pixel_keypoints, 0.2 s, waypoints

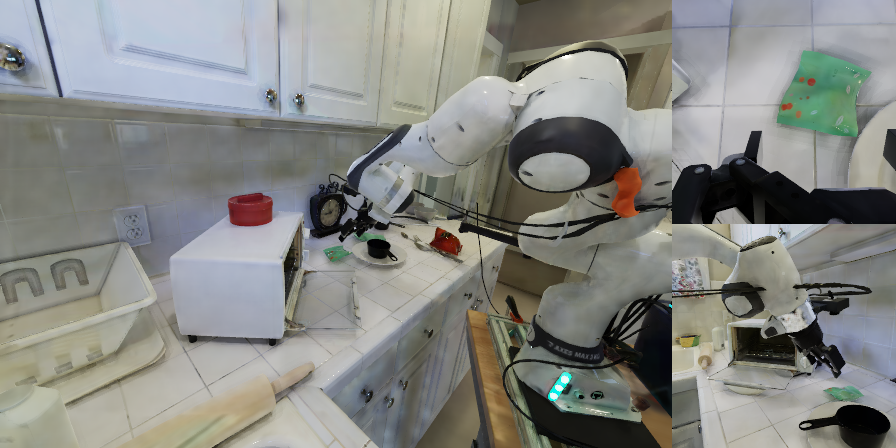R 46 48 945, -48 64 60, 69 -14 71, 88. Camera 447, 5 -95 -32

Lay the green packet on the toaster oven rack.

R526484514500523523521515513
